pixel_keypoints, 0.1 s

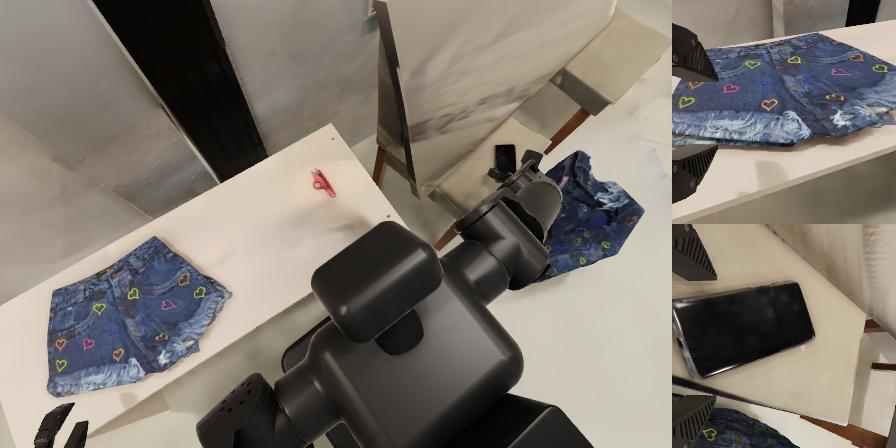R 635 -180 1397, 19 -33 92, 94 34 -7, 102. L -576 422 828, -12 -46 88, 14 87 48, 60. Camera 1038, 0 -32 -95

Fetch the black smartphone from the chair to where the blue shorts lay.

R676438502655420501683435502 L210864500250803502231767498
